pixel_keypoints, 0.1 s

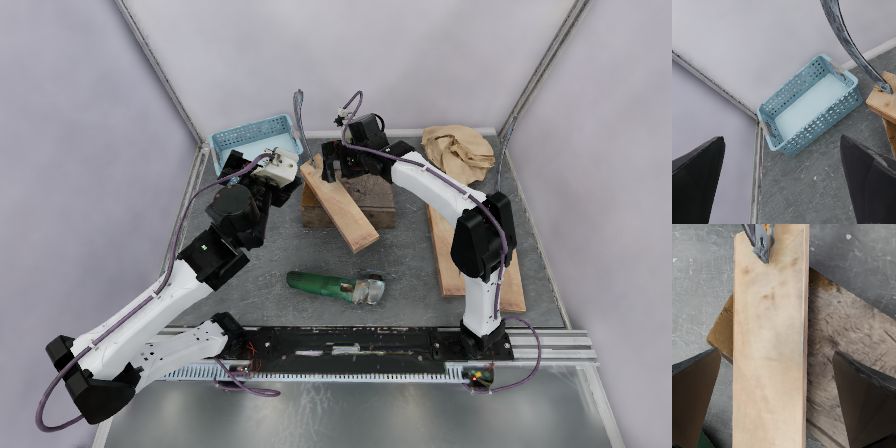R 6 -148 856, -50 -17 85, 85 -29 45, 86. L -167 -123 642, 3 -86 50, 83 30 47, 86. Camera 855, -3 -49 -87

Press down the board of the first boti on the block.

R524429516485434512515422513 L411485495444425492395398493
